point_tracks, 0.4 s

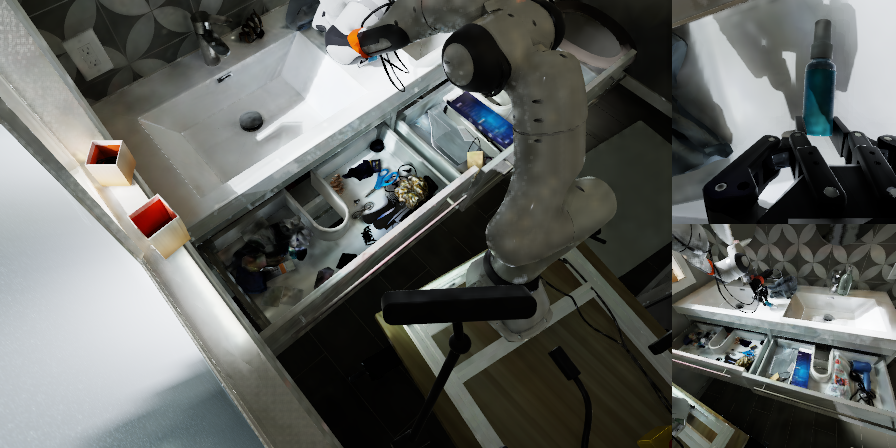R 67 -478 1316, 22 21 95, 42 86 -29, 29. Camera 972, 1 -46 -89
0: (351.2, 34.4, 1.202)
1: (355.3, 53.3, 1.323)
2: (362.5, 65.9, 1.309)

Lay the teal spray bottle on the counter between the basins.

0: (350.3, 33.7, 1.209)
1: (356.2, 55.3, 1.327)
2: (359.2, 60.6, 1.321)
